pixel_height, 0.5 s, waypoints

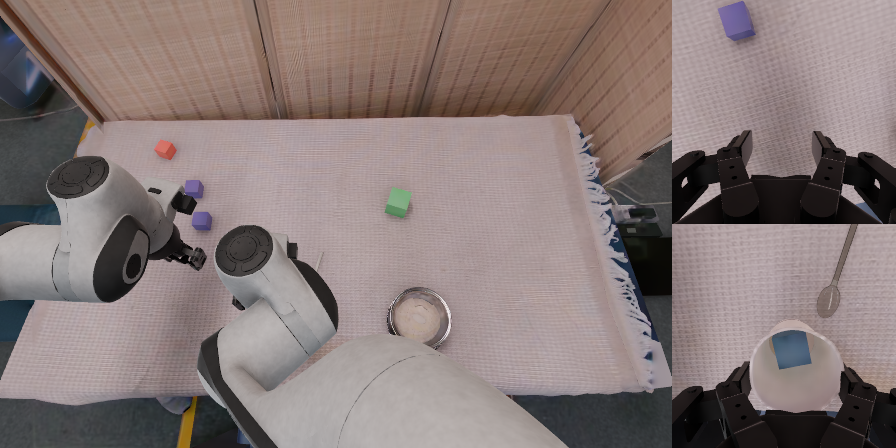R -117 733 133, -2 100 -3, 100 2 -1, 70. L -310 708 226, 0 100 0, 96 0 -29, 54. Camera 858, 0 92 39, 100 0 0

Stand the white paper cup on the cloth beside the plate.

R388307158503499497501 L267267097500500500501
